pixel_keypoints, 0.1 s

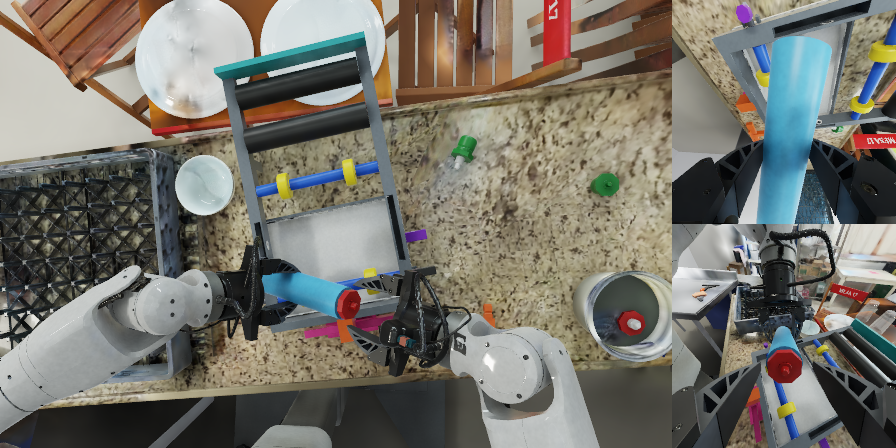R 37 127 777, -74 -16 65, 14 -99 -7, 64. L -72 107 872, 68 1 73, 1 -100 0, 53. Camera 1101, -12 0 -99

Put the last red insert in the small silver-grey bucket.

R583655513513663512521581511 L401603500458580500458606500
